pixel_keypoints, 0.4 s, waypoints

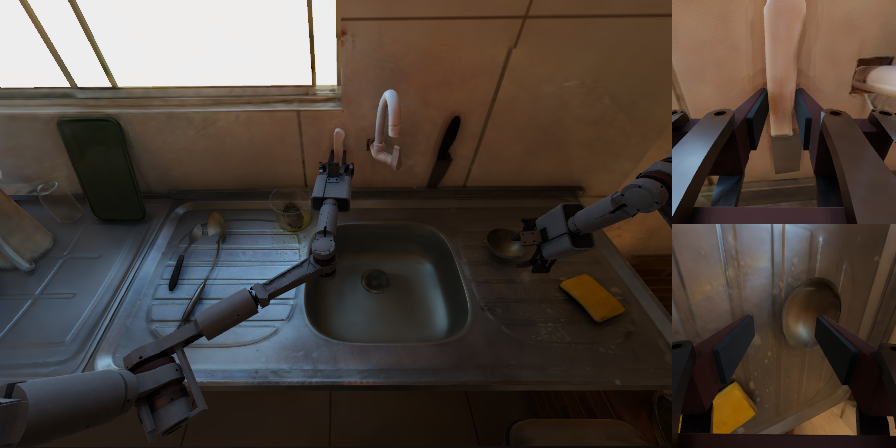R 421 64 733, 1 32 95, -1 -95 32, 55. L 6 -178 844, 10 -71 69, 100 5 -8, 24. Base. Head 0 46. Camera 648, -1 -70 -72

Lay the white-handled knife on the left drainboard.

R715519500686568498679516502 L498391398507355417498355416 B500500500 E500500
